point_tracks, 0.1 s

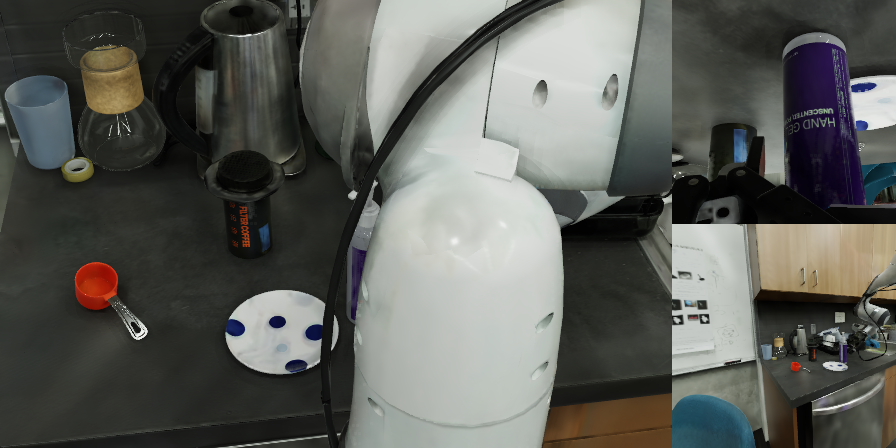R 44 62 1085, -71 40 58, -26 61 -75, 89. Camera 831, 0 -76 -65
0: (450.3, 236.3, 1.015)
1: (382.2, 246.7, 1.125)
2: (361.5, 306.2, 1.044)

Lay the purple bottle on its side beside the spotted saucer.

0: (446.4, 223.2, 1.016)
1: (377.8, 233.4, 1.125)
2: (357.5, 293.0, 1.045)
